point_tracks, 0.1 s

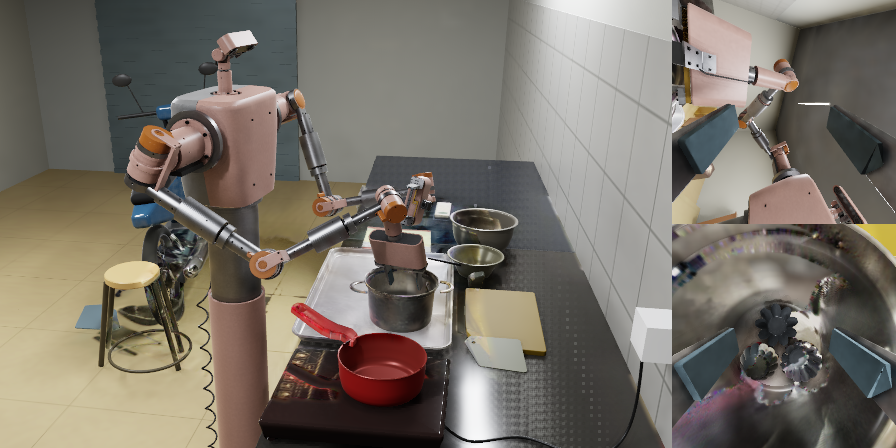R 187 157 1807, 22 78 58, 87 12 -49, 78. L 198 -61 1861, -33 5 -94, 25 -96 -14, 78. Camera 874, 0 -94 -34
0: (397.7, 248.3, 1.737)
1: (388.9, 279.2, 1.831)
2: (422.1, 285.0, 1.783)
10: (416.2, 201.1, 1.974)
11: (411.5, 185.1, 1.854)
12: (402.4, 218.9, 1.867)

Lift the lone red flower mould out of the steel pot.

0: (398.1, 250.5, 1.740)
1: (389.1, 281.3, 1.833)
2: (421.9, 287.2, 1.786)
10: (416.1, 201.0, 1.974)
11: (411.5, 185.0, 1.854)
12: (402.4, 218.9, 1.867)
